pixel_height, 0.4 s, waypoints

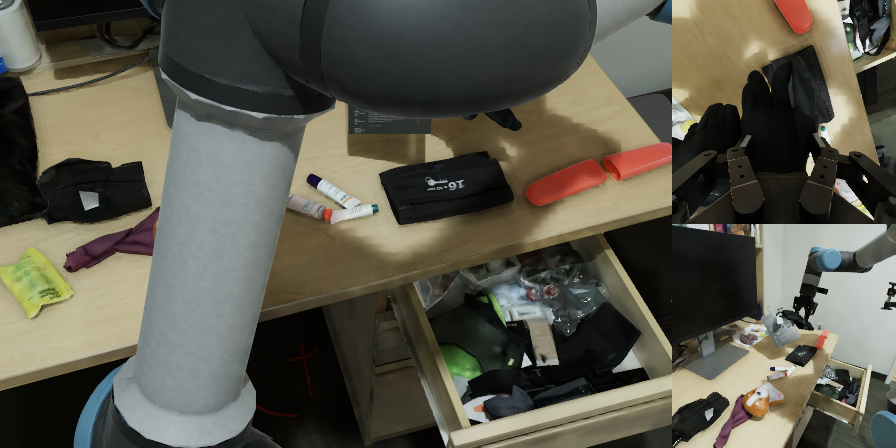R 173 669 797, -25 97 1, -18 -3 -98, 56. Camera 851, 0 78 63, 100 0 0

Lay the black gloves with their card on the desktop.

R488077110502499510460
